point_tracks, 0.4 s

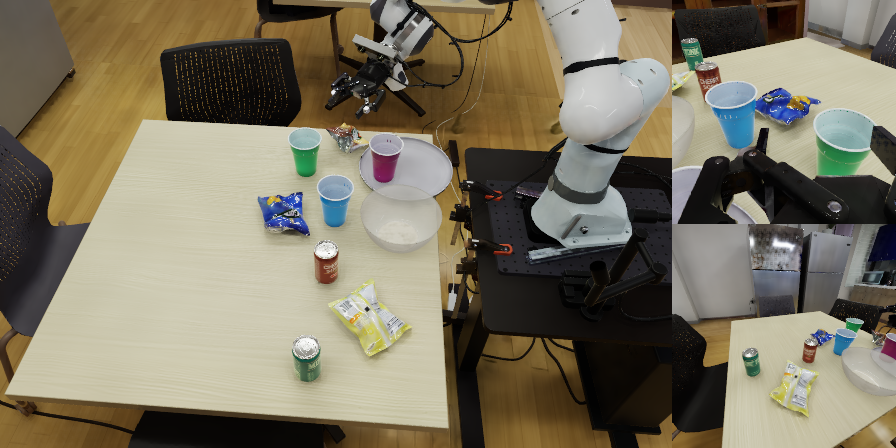R 18 -300 1459, -59 76 -29, -79 -46 40, 86. Camera 1077, 0 -66 -75
0: (368.3, 79.9, 1.493)
1: (358.8, 118.5, 1.438)
2: (326.9, 103.3, 1.480)

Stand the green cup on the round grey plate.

0: (343.6, 90.0, 1.533)
1: (333.6, 128.3, 1.478)
2: (303.2, 113.5, 1.522)
